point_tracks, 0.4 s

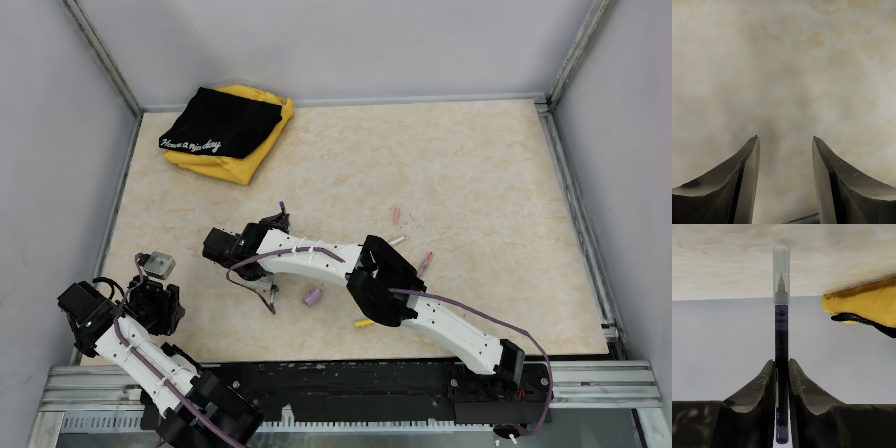R -117 -8 1008, 20 -28 94, -97 -19 15, 9. L -337 171 936, 23 -24 94, 96 24 -17, 36. Camera 962, -4 -49 -87
0: (264.5, 237.3, 0.896)
1: (289.5, 221.7, 1.006)
2: (277.2, 219.3, 1.011)
10: (134.3, 334.8, 0.823)
11: (184.2, 310.8, 0.931)
12: (160.0, 303.4, 0.941)

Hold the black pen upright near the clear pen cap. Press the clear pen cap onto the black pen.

0: (265.5, 237.9, 0.899)
1: (296.1, 224.6, 1.008)
2: (271.6, 219.9, 1.017)
10: (134.2, 334.7, 0.823)
11: (184.2, 310.8, 0.931)
12: (159.7, 303.3, 0.941)
